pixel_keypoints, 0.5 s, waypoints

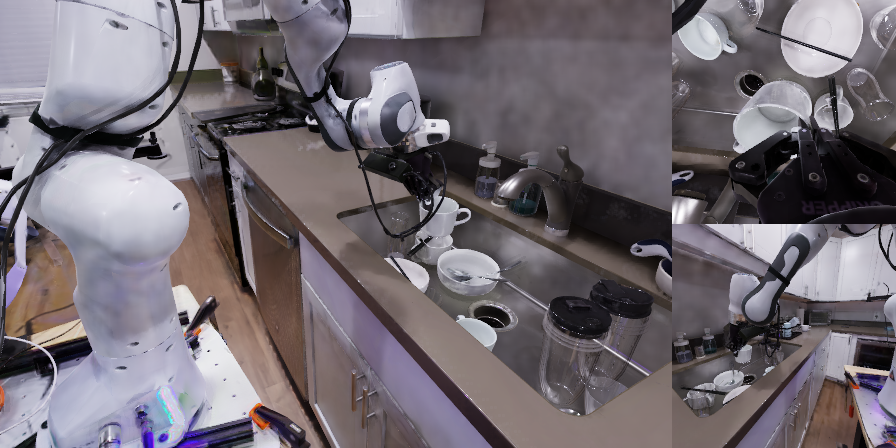R 221 -43 935, 34 78 53, -50 -32 80, 7. Camera 471, -2 -89 -46

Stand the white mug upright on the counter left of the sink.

R535371654548429653544427643
